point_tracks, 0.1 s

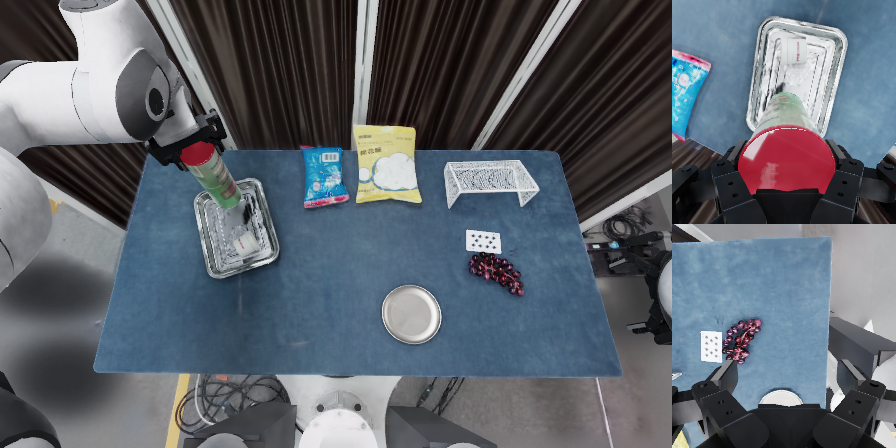R 442 109 533, 2 39 92, -3 92 -39, 85. L -270 -134 702, 2 38 92, -87 47 -17, 64. Camera 857, -2 -38 -93
0: (700.1, 275.4, 0.423)
1: (616.7, 262.5, 0.554)
2: (637.4, 331.7, 0.513)
10: (173.9, 117.3, 0.591)
11: (181.0, 166.2, 0.694)
12: (220.3, 147.9, 0.709)

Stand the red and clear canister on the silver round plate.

0: (700.0, 275.3, 0.423)
1: (616.7, 262.6, 0.554)
2: (637.5, 331.7, 0.513)
10: (186.2, 123.9, 0.585)
11: (201.1, 167.8, 0.692)
12: (221.7, 158.0, 0.699)
